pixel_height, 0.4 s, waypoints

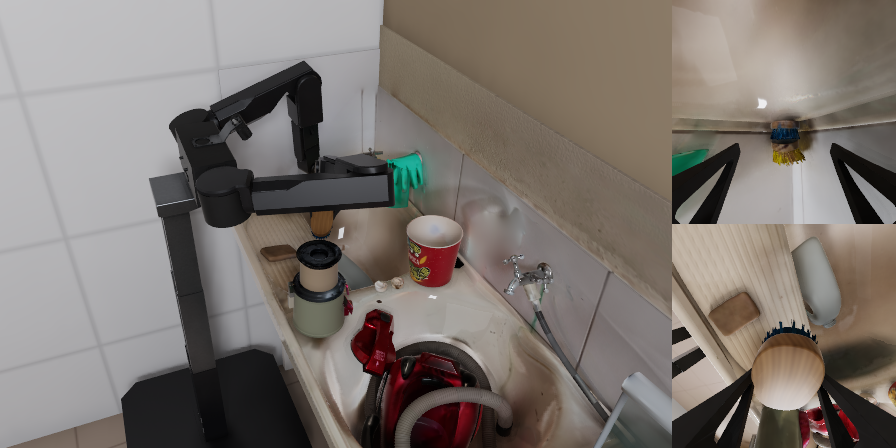R -41 1003 1512, -11 99 2, 99 11 6, 65. L 8 1083 1877, 59 62 53, -67 1 74, 99. Camera 1393, 0 56 83, 100 0 0

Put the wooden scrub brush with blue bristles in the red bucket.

R370203468517529488459 L338179310500500500501
